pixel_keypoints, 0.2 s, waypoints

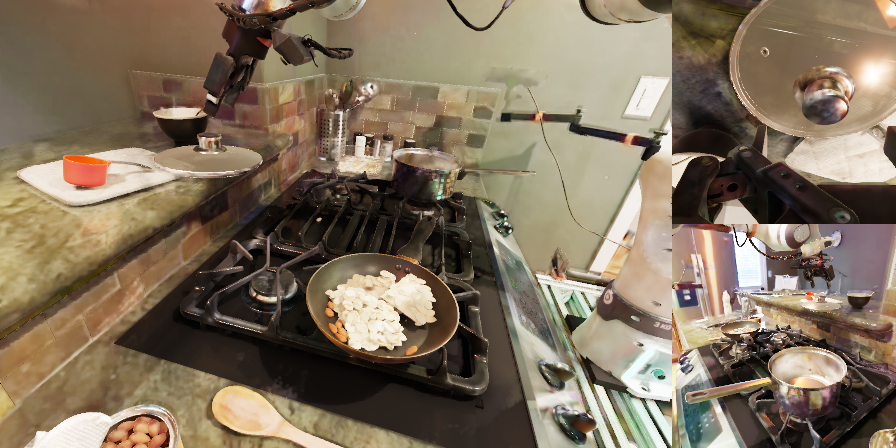R -212 -207 590, -51 72 46, -9 49 -87, 85. Camera 387, 6 -88 -48

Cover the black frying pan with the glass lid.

R407232499392322500368337489
